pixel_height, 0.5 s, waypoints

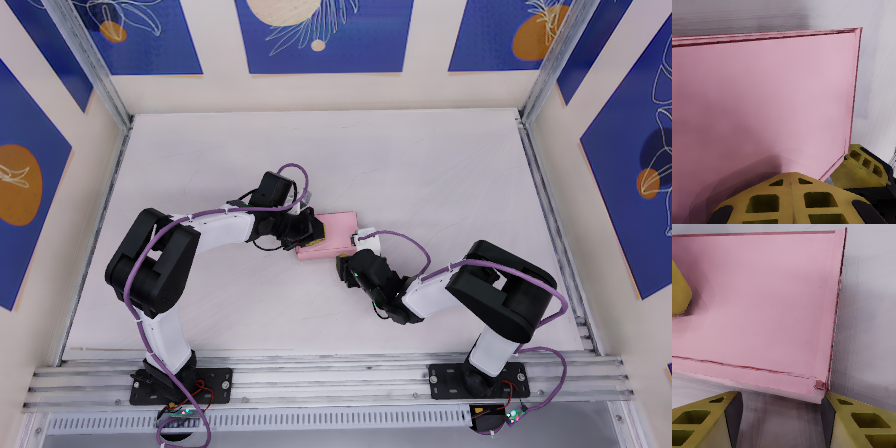R 35 930 463, -33 56 76, 94 15 29, 43. L -36 901 500, 71 69 14, 69 -72 3, 0. Camera 955, 0 86 51, 100 0 0

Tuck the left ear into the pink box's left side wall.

R352260027498499501501 L321241042497499504500
